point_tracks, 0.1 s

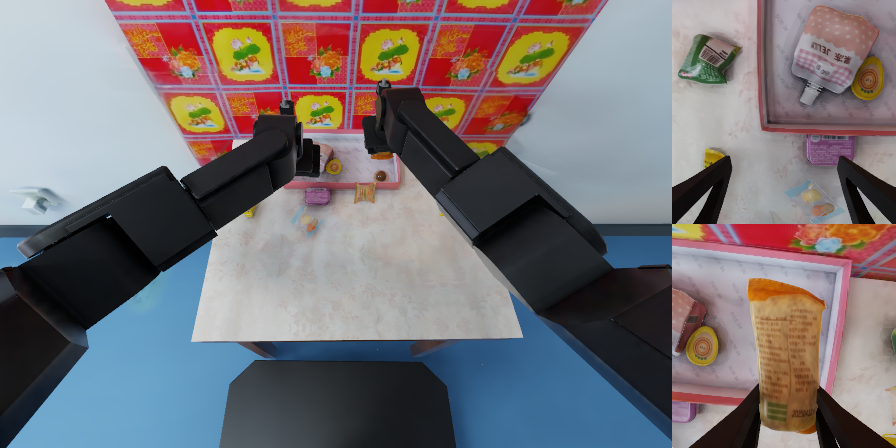R 102 -170 680, -5 19 98, 99 -9 7, 37. L -99 -116 648, -4 17 98, 100 2 4, 82. Base. Camera 600, 2 -49 -87
0: (393.1, 121.7, 0.563)
1: (368.3, 150.4, 0.678)
2: (393.0, 148.6, 0.682)
10: (283.0, 146.9, 0.529)
11: (314.0, 171.0, 0.650)
12: (266.5, 169.6, 0.645)
base: (0.000, 0.000, 0.000)

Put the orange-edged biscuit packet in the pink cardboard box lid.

0: (394.7, 119.3, 0.572)
1: (372.2, 148.2, 0.689)
2: (394.8, 147.3, 0.691)
10: (296.6, 154.2, 0.521)
11: (326.9, 176.3, 0.642)
12: (276.2, 176.1, 0.637)
